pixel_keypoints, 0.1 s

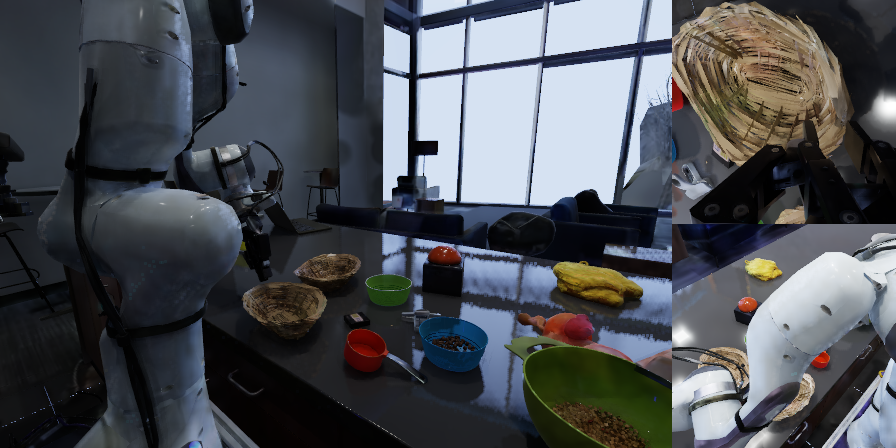R -177 126 810, 38 89 -27, -49 44 75, 29. Camera 370, -2 -98 -21

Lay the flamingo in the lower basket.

R426496481444558486436566478
